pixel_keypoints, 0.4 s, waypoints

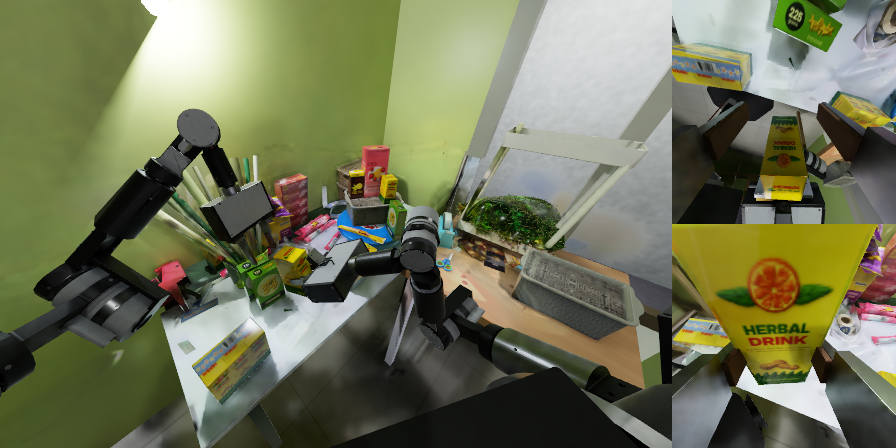R -86 124 525, -74 24 63, 45 -51 73, 43. L -188 71 551, 26 86 44, 45 -51 73, 61. Base. Head -14 34. Camera 643, 0 -82 -57

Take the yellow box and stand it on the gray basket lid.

R501563508459583514471561503 L407479500439527505415558495 B500500500 E500499
